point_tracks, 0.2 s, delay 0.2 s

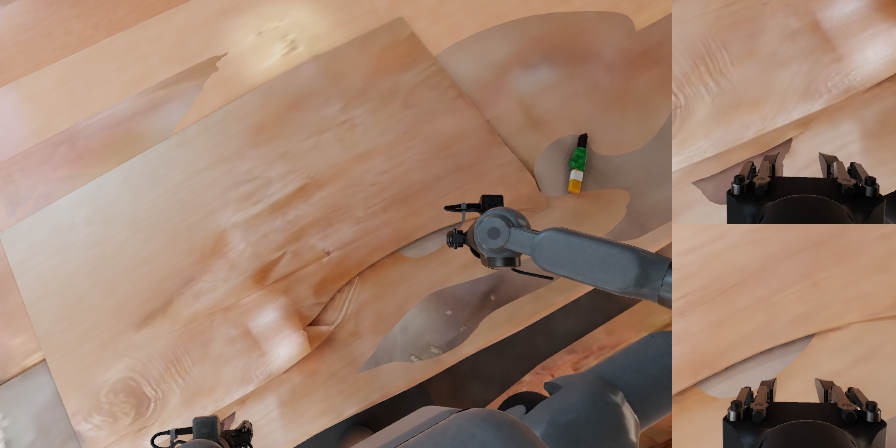R 291 38 1192, -1 7 100, 100 -1 1, 46. L -213 417 1065, -2 9 100, 99 -10 3, 46. Camera 1210, 0 -31 -95
0: (475.5, 238.3, 1.072)
1: (446.8, 240.5, 1.192)
2: (474.7, 240.2, 1.192)
10: (222.7, 443.4, 0.946)
11: (250.0, 422.4, 1.066)
12: (218.1, 426.1, 1.064)

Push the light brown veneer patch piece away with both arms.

0: (469.2, 240.6, 1.114)
1: (452.0, 242.7, 1.233)
2: (460.2, 242.5, 1.233)
10: (225.0, 436.1, 0.989)
11: (240.1, 418.1, 1.109)
12: (230.6, 419.2, 1.108)
